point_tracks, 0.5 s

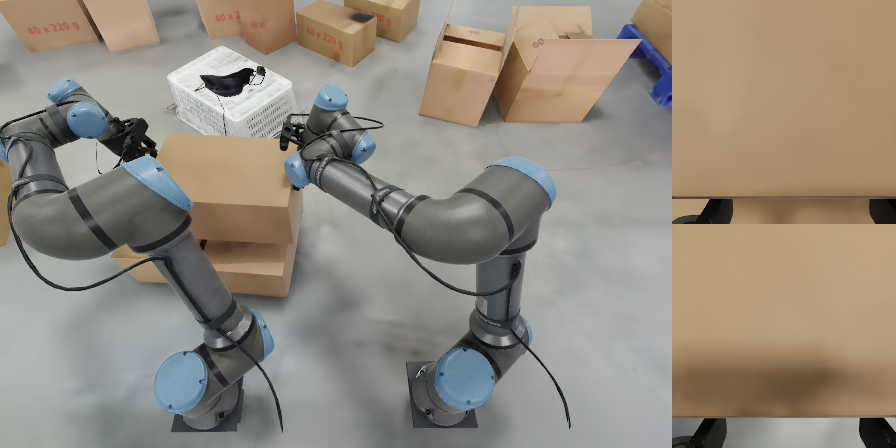R -119 -141 1082, -38 51 77, 6 -82 57, 87. L -556 -159 1093, 36 54 76, -5 83 -56, 88. Camera 1222, 0 -56 -83
0: (309.6, 152.1, 0.989)
1: (295.1, 191.6, 1.052)
2: (299.2, 165.4, 1.112)
10: (125.2, 145.2, 1.002)
11: (150.8, 185.9, 1.063)
12: (162.5, 160.1, 1.124)

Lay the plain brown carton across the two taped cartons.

0: (297.4, 151.9, 0.988)
1: (283.0, 191.2, 1.051)
2: (288.1, 164.8, 1.111)
10: (115.4, 143.6, 1.005)
11: (141.5, 184.4, 1.065)
12: (154.1, 158.9, 1.126)
